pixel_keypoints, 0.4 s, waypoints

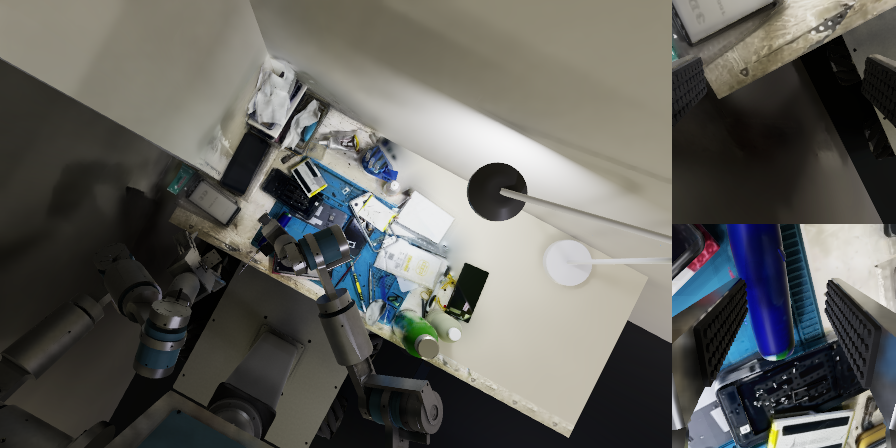R -162 10 1037, -25 -15 96, -64 -72 -28, 45. L -309 64 948, -16 -20 97, 51 82 26, 85. Camera 1098, 0 -5 -100

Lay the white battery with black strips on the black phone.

R465491493455497491457449488 L363563499386567500358511497
